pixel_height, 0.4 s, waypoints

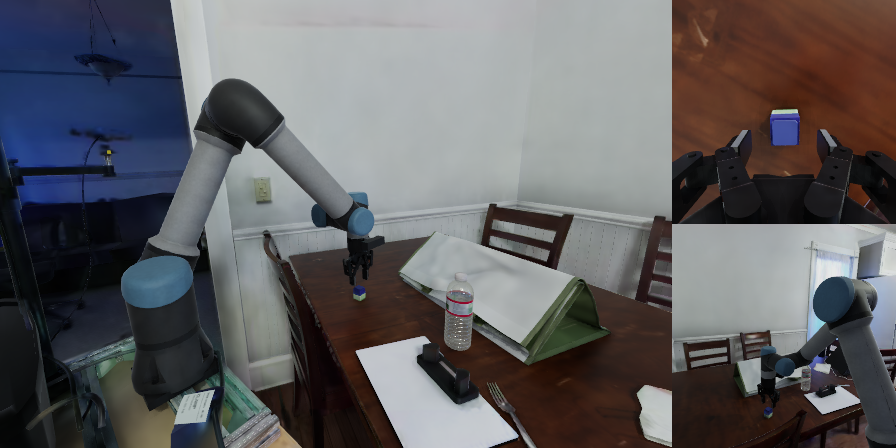R 64 409 917, 1 100 0, -70 1 -71, 58. Camera 485, -1 22 98, 100 5 0

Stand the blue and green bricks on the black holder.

R359289036500499500501
